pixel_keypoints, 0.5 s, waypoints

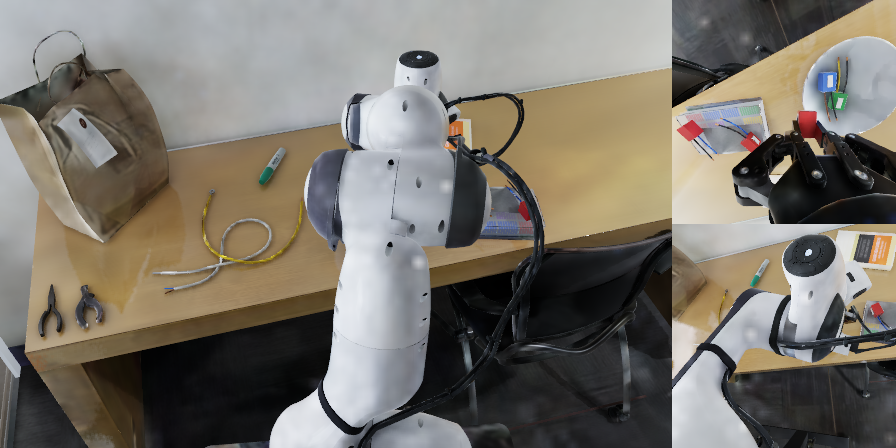R 172 -79 1389, 9 61 79, -98 -10 19, 27. Camera 1101, -1 -68 -73

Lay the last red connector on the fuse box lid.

R664377526665443518656443513
